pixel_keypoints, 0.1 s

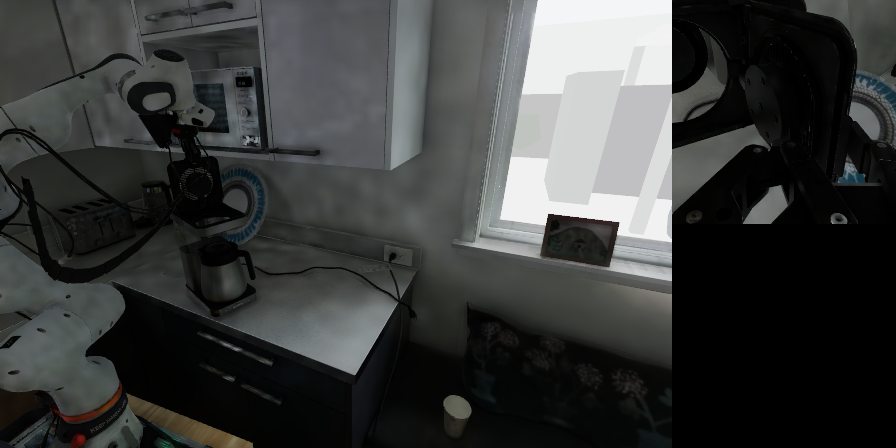R -474 -205 1078, -17 63 76, -60 -68 42, 38. Camera 885, -2 -93 -37

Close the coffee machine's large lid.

R358370476364422482355403477
